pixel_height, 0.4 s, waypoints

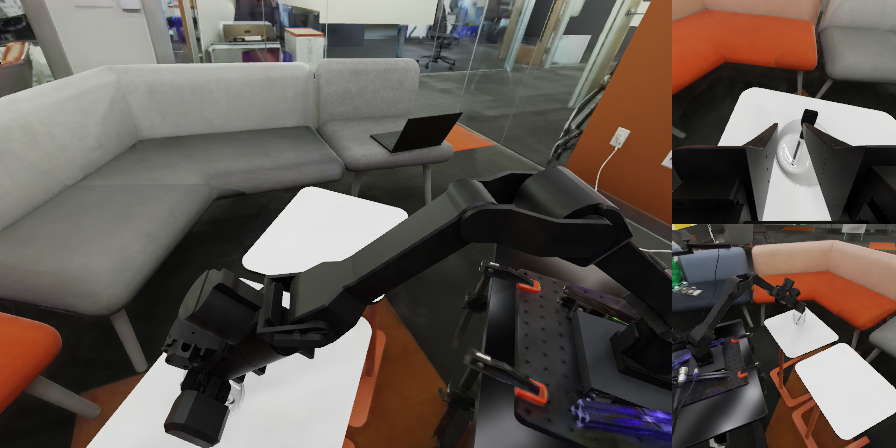R -175 457 246, -71 70 10, 10 -4 99, 28. Camera 574, 3 60 80, 100 -6 0

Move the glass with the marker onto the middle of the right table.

R196384123496491479501
